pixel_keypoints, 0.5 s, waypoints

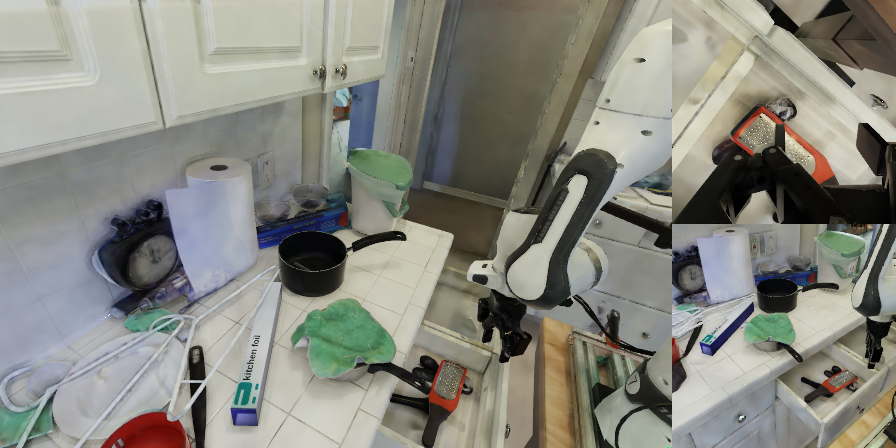R 368 288 754, -1 92 40, 21 39 -89, 59. Camera 598, 6 -85 -52

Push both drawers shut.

R689603529672656511684683525
